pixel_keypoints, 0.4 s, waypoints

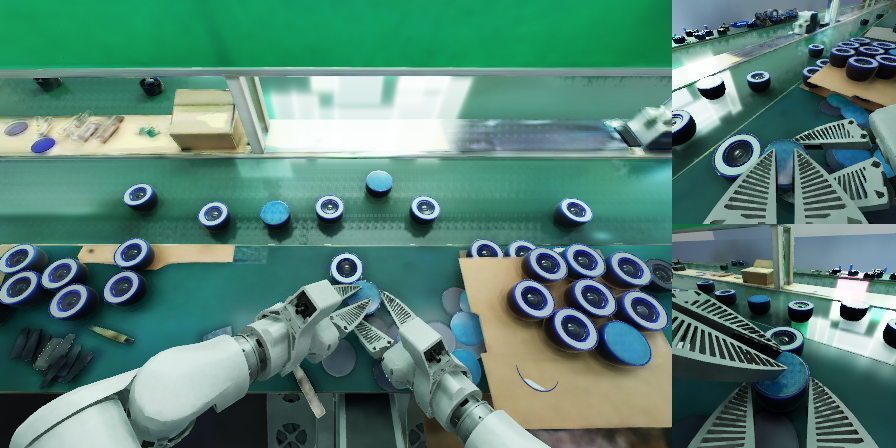R 63 167 564, -45 -33 83, 85 -46 27, 69. L 46 141 533, 63 -9 78, 61 68 -41, 21. Camera 593, 0 -52 -85

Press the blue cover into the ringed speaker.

R569684500514639501547606498 L431689356495656383483631382
